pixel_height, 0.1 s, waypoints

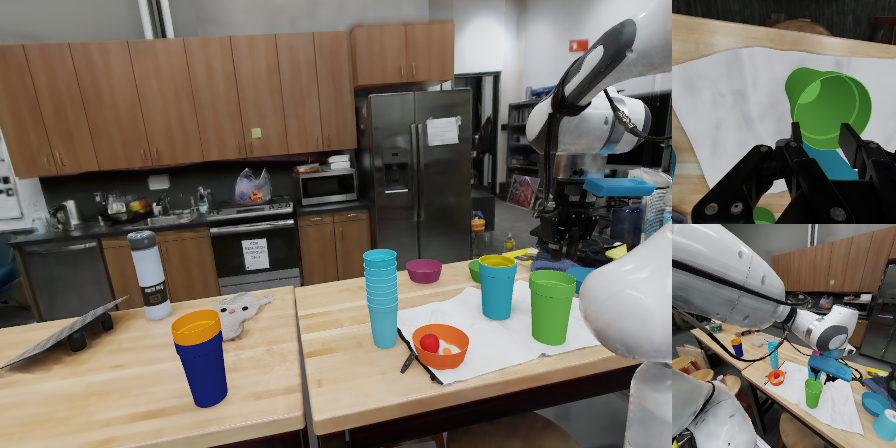R 473 294 712, -11 99 -4, -96 -12 -27, 39. Camera 491, -2 24 97, 100 9 0

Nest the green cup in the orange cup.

R570256193503500497499
